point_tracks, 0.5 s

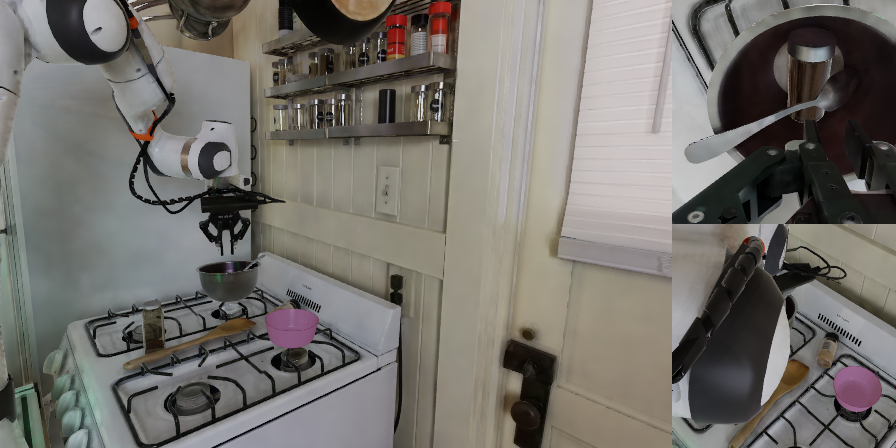R -301 71 1083, -4 93 36, -94 8 -32, 22. Camera 463, 2 -98 -18
0: (224.3, 208.7, 1.040)
1: (234.7, 249.1, 1.090)
2: (218.9, 250.7, 1.077)

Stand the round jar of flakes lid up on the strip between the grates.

0: (227.2, 229.3, 1.069)
1: (243.8, 270.6, 1.098)
2: (216.7, 273.7, 1.074)
